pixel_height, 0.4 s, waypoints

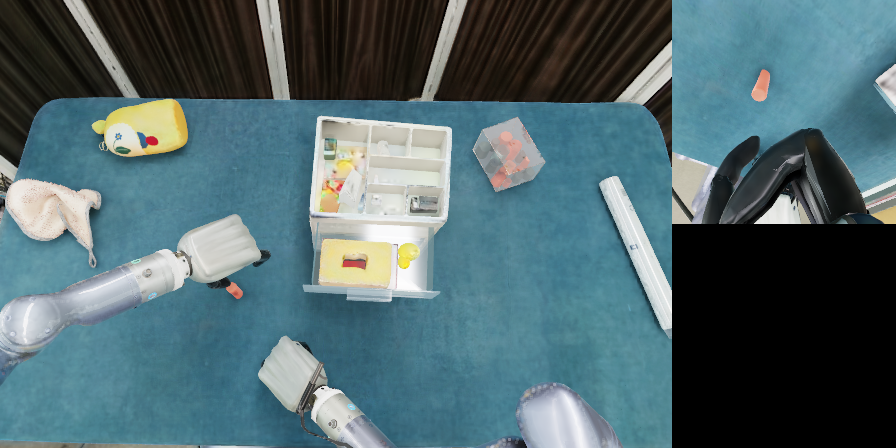R -71 847 40, -15 97 -22, -83 0 56, 31, tips -25 97 110, -43 125 132, -38 81 81, -50 80 67, -57 81 48. L -154 737 196, 19 95 -26, 83 -1 56, 45, tips 17 90 122, 35 127 143, 32 78 86, 43 79 71, 57 78 60. Camera 863, 0 93 36, 100 0 0

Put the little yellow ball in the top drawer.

R294374016500500500469 L227281091497516500493t500501499i500498500
